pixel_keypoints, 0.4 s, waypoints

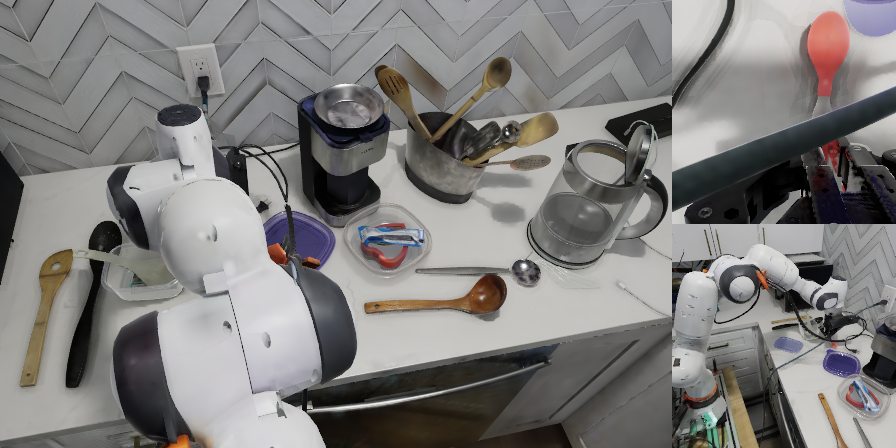R -282 30 1037, -10 59 80, 16 80 -58, 13. Camera 865, 0 -62 -78

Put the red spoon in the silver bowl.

R336426458350475462345486469
